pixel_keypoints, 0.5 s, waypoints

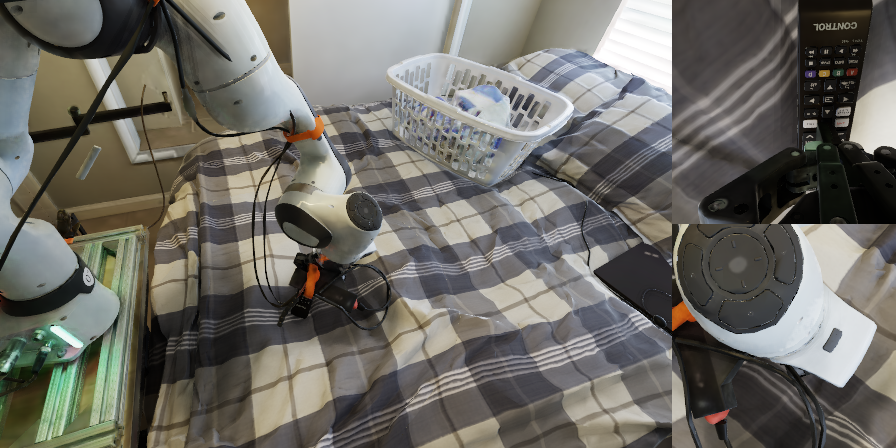R -58 135 836, -31 45 84, -90 -42 -11, 0. Camera 779, 3 -71 -71

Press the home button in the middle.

R489566520480593518471586517
